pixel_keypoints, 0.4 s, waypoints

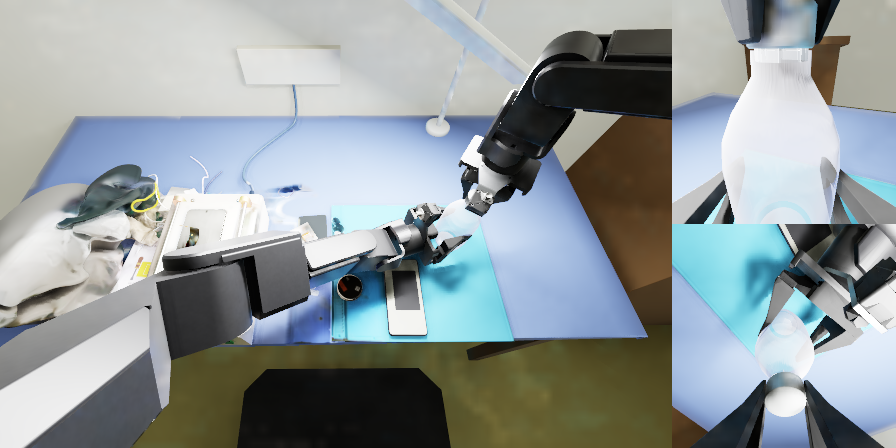R 241 -46 514, -1 52 86, -83 -48 28, 29. L 242 1 596, 95 -28 16, 32 82 -47, 59. Base. Camera 587, 0 -50 -86

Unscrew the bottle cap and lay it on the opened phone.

R673384494642462508631459486 L565526500624513520614489487 B500500500
